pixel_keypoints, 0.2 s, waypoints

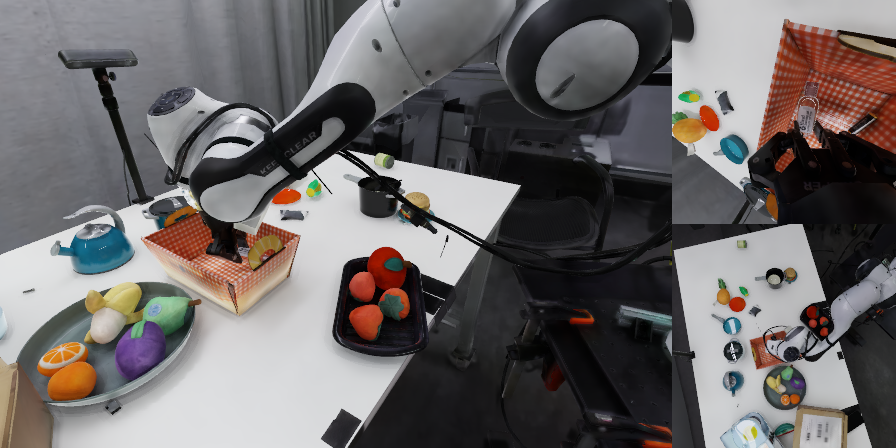R -198 58 734, 6 65 76, -22 75 -63, 30. Camera 459, -2 -87 -49

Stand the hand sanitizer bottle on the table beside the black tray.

R380418427403483423400495448
